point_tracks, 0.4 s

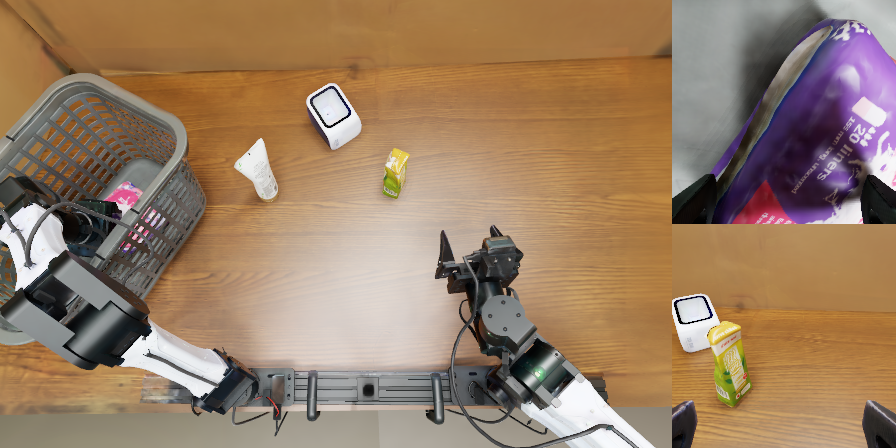R 229 19 727, -9 -87 49, 99 -11 -1, 84. L -465 11 882, 6 4 100, 11 -99 3, 68. Camera 899, -4 -33 -94
0: (487.6, 301.9, 0.668)
1: (438.8, 238.6, 0.727)
2: (498.9, 231.9, 0.727)
10: (74.6, 227.4, 0.762)
11: (116.3, 208.1, 0.883)
12: (110.8, 250.1, 0.880)

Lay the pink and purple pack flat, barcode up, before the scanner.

0: (487.6, 301.9, 0.668)
1: (438.3, 238.7, 0.727)
2: (499.2, 231.9, 0.727)
10: (81.4, 223.6, 0.764)
11: (119.7, 204.1, 0.887)
12: (118.3, 252.3, 0.879)
